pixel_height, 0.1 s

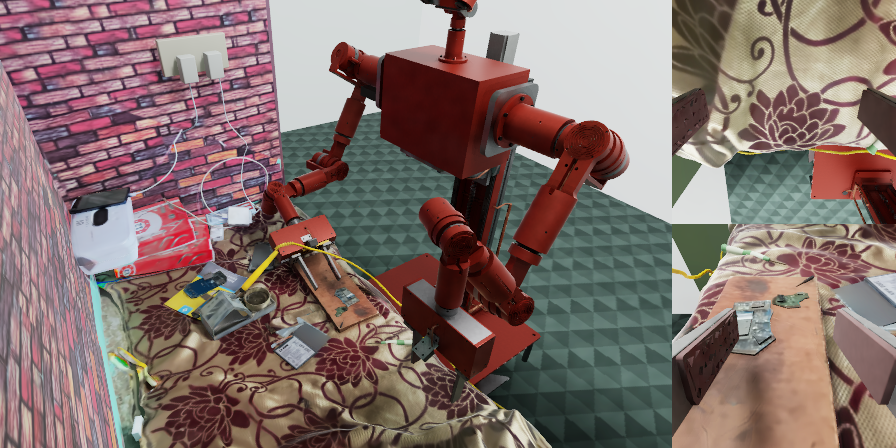R -26 735 823, 48 44 -76, -85 1 -53, 59. L 181 672 493, 2 100 -1, -55 2 83, 94. Camera 793, 0 56 83, 100 0 0

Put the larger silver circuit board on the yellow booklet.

R337283048494491497501 L436376122500500500500
